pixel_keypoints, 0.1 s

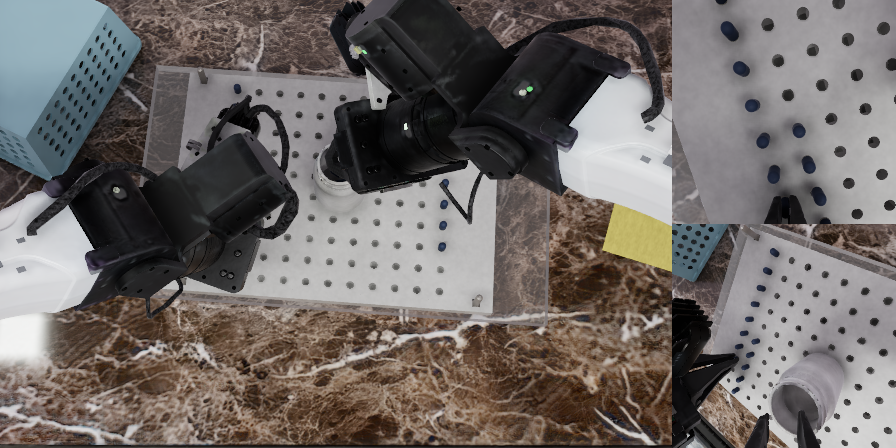R 9 -55 791, -50 12 86, 83 -19 52, 17. L -105 7 858, 12 -4 99, 94 32 -11, 5. Camera 875, -1 -27 -96

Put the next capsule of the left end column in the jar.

R641400475538413487582403485 L334520469393509472371497472
